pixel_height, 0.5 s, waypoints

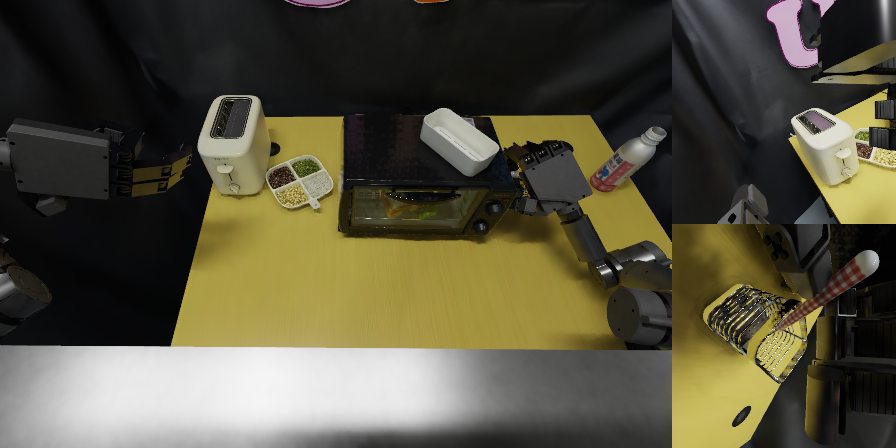R 421 589 517, -13 75 65, -6 64 -76, 0, tips -60 -83 120, -60 -96 120, -31 -88 84, -6 -90 64. L -376 402 404, -32 44 84, 94 6 33, 128, tips -62 48 147, -95 192 126, -74 219 119, -11 105 32. Base. Camera 708, 0 85 53, 100 0 0

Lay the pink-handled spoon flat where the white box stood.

R516166135492499508500t500500499i500500500m500499501r500500500 L119150310500501500499t500500500i500500500m500500500r500500500 B500500500
